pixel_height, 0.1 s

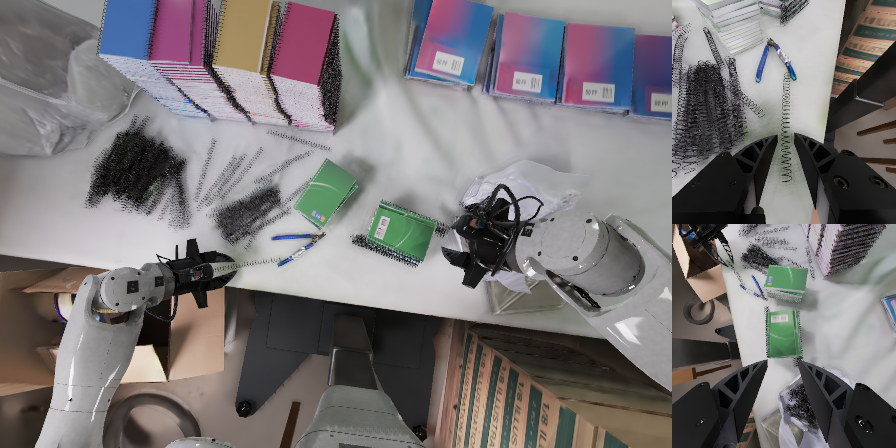R 206 694 2, -37 92 8, 42 9 90, 40. L -253 914 -60, 58 81 11, 20 0 -98, 32. Camera 931, -1 100 4, 100 1 0

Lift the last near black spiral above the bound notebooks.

R455240237500500500501 L232267013500500500499
